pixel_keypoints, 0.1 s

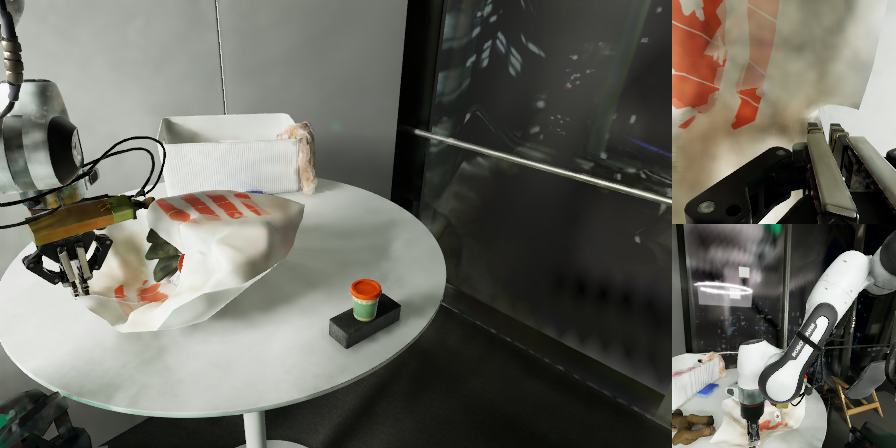R -439 112 784, -4 89 46, -72 29 -63, 13. Camera 516, 3 -89 -46

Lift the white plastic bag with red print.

R228514497257599501233613497
